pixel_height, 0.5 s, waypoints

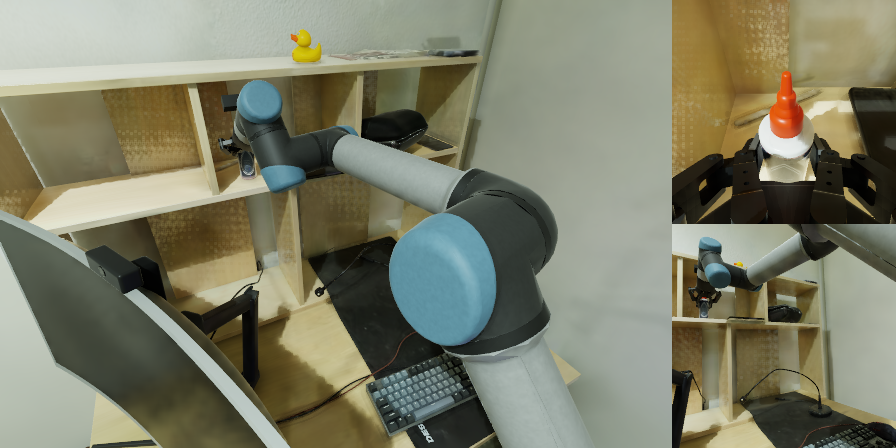R -235 287 803, -36 57 74, 90 0 44, 39. Camera 857, 0 54 84, 100 0 0

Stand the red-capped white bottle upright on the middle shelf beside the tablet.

R245151566499500500529
